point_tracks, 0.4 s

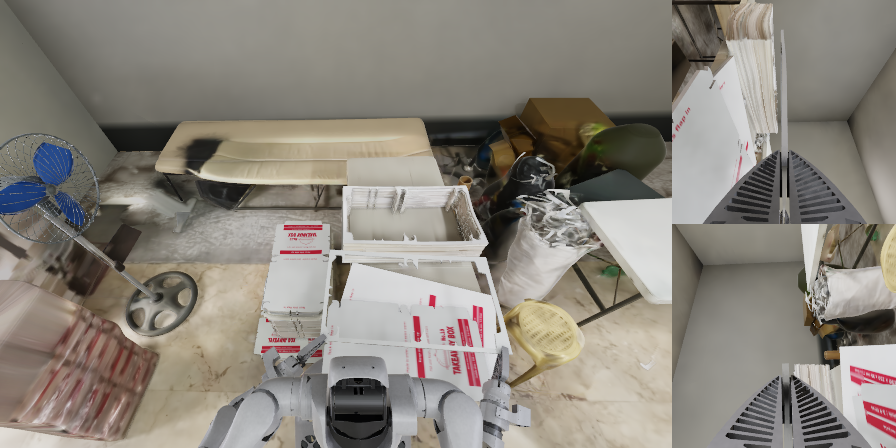R 582 442 1003, 44 -72 53, 3 60 80, 7. L -49 417 1049, 75 -54 38, -4 -61 -79, 7. Camera 1262, -3 -63 -78
0: (498.6, 386.5, 0.940)
1: (505.3, 350.2, 0.992)
2: (502.0, 352.1, 1.014)
10: (295.8, 362.5, 1.003)
11: (322.2, 337.6, 1.038)
12: (322.7, 339.8, 1.059)

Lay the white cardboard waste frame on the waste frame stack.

0: (494.3, 351.7, 1.004)
1: (500.3, 319.4, 1.058)
2: (498.0, 321.1, 1.074)
10: (303.4, 332.7, 1.062)
11: (328.2, 310.4, 1.098)
12: (328.4, 312.2, 1.114)
